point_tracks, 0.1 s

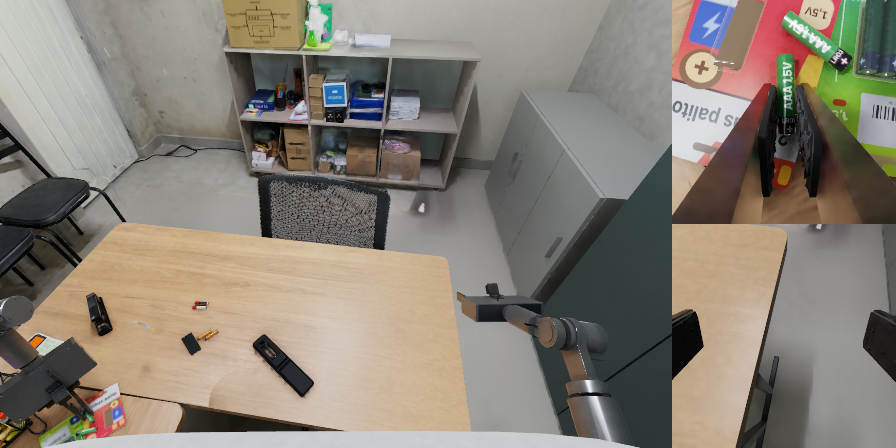R 414 213 941, -2 0 100, 100 -1 2, 94. L -622 466 793, 34 84 42, -60 54 -59, 9. Base. Camera 901, 0 -74 -68
0: (498.3, 307.1, 0.821)
1: (457.4, 296.8, 0.939)
2: (495.8, 296.2, 0.942)
10: (50.6, 381.2, 0.743)
11: (78.7, 417.4, 0.784)
12: (91.4, 406.9, 0.801)
base: (0.000, 0.000, 0.000)

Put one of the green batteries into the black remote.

0: (498.3, 307.2, 0.821)
1: (457.4, 296.9, 0.939)
2: (495.7, 296.3, 0.942)
10: (51.1, 380.2, 0.741)
11: (80.8, 415.2, 0.785)
12: (90.5, 407.2, 0.798)
